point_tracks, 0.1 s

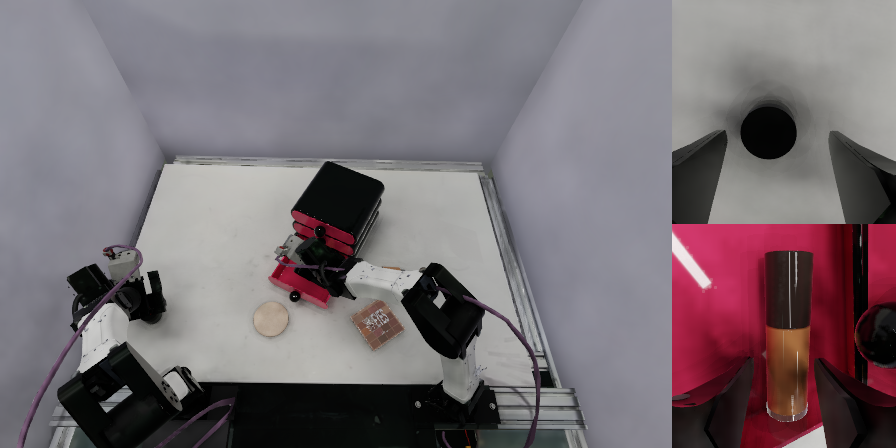R -32 116 997, -27 -13 95, 52 -85 3, 44. L -480 203 892, -15 -3 99, 97 -20 14, 79. Camera 938, 3 -55 -84
0: (336.2, 276.8, 0.883)
1: (318.8, 274.8, 0.997)
2: (330.7, 255.5, 0.998)
10: (125.3, 318.5, 0.774)
11: (166.5, 300.0, 0.899)
12: (125.6, 309.0, 0.885)

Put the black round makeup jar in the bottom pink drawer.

0: (335.9, 277.5, 0.855)
1: (318.0, 275.4, 0.968)
2: (330.3, 255.4, 0.970)
10: (125.3, 318.5, 0.774)
11: (166.8, 299.9, 0.899)
12: (125.3, 309.0, 0.885)
